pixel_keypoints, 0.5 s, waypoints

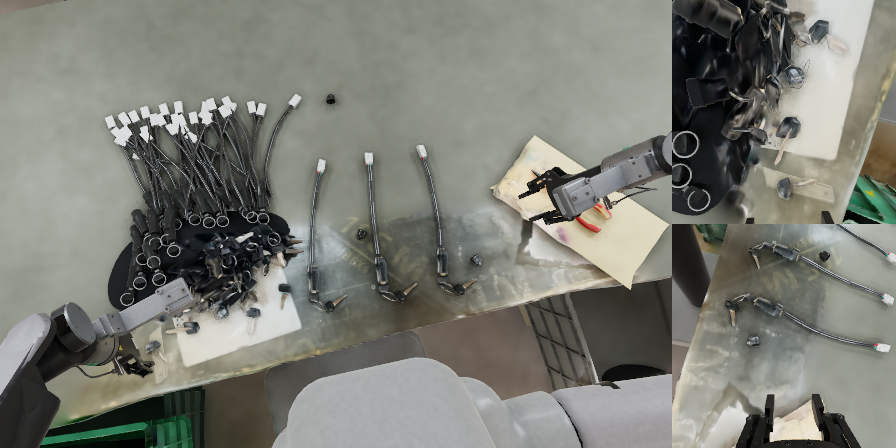R 337 -32 898, -54 29 79, -39 -92 7, 35. L -341 212 905, 2 25 97, 52 82 -23, 64. Camera 997, 0 -29 -96

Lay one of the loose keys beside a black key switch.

R767432500707494497694445500 L280699502317731502299671501
